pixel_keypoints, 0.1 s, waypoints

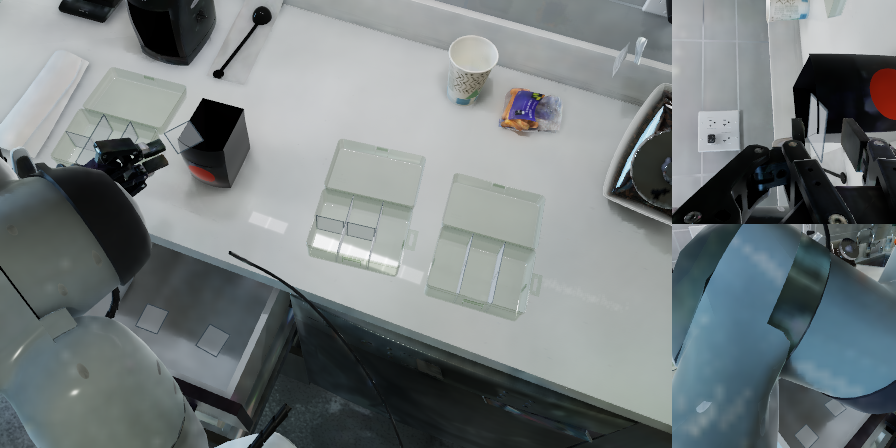R -287 -112 985, 80 -44 40, -11 55 83, 30. Camera 962, 0 -45 -89

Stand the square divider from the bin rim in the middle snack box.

R254446532317379512325406518
